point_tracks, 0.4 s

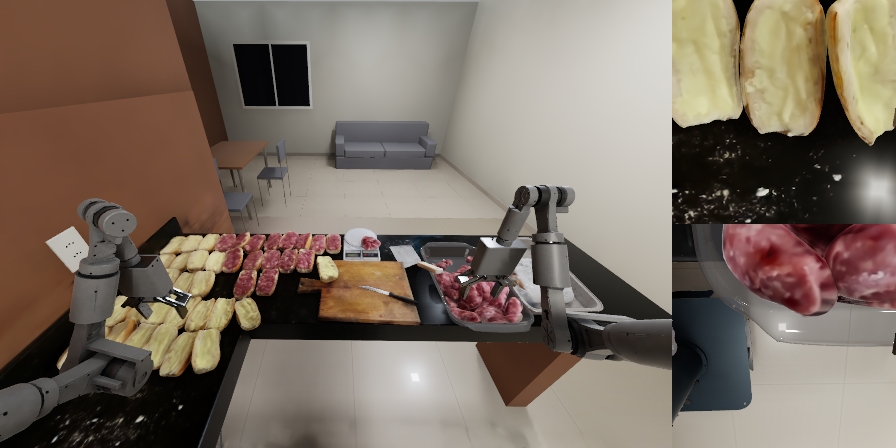R 418 212 674, 1 84 54, 100 0 -2, 80. L -446 242 604, -3 82 57, 100 1 3, 81. Base. Camera 695, 0 -83 -55
0: (492.4, 265.6, 0.609)
1: (460.6, 295.7, 0.675)
2: (495.1, 296.0, 0.673)
10: (146.9, 285.4, 0.535)
11: (186.7, 315.4, 0.606)
12: (147.8, 315.6, 0.602)
base: (0.000, 0.000, 0.000)

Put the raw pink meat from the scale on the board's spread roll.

0: (492.5, 265.5, 0.609)
1: (460.6, 295.6, 0.675)
2: (495.0, 296.0, 0.673)
10: (147.0, 285.4, 0.535)
11: (186.8, 315.4, 0.606)
12: (147.9, 315.6, 0.602)
base: (0.020, 0.004, 0.002)
